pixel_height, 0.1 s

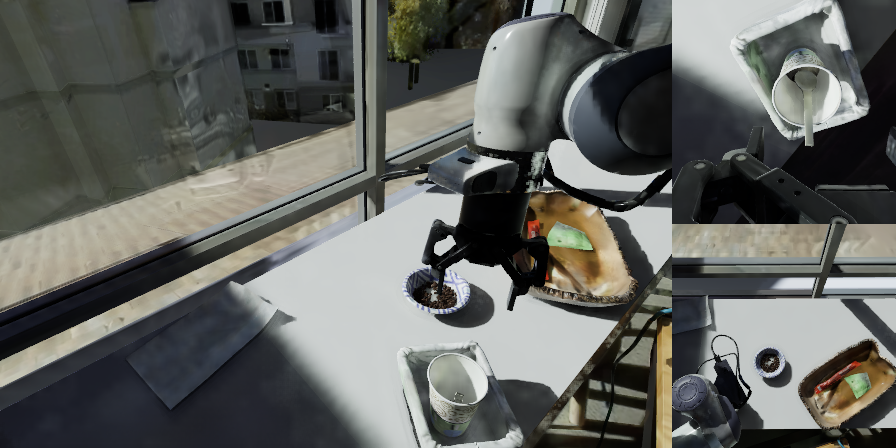R 169 392 382, -9 98 -18, 94 3 -35, 88. Camera 648, -3 55 83, 100 5 0

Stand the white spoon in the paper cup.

R476294261502503496499
